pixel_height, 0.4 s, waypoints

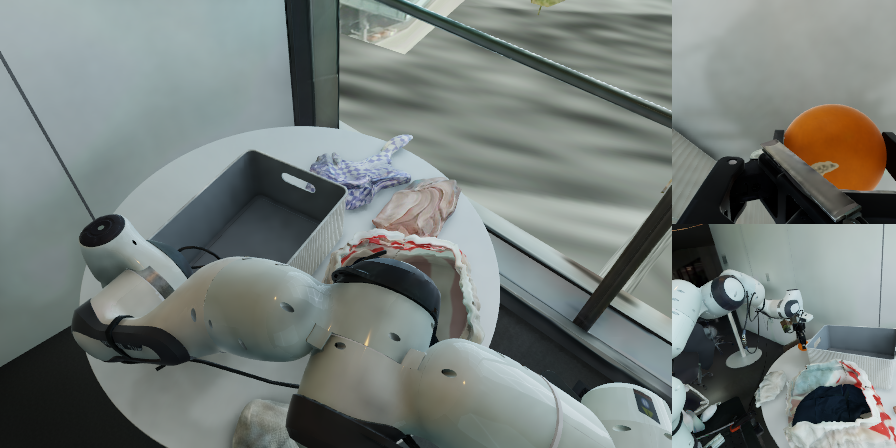R -347 899 475, 1 100 1, -98 1 -18, 72. Camera 969, 0 76 65, 100 0 0

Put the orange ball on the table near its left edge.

R164338046500504501460
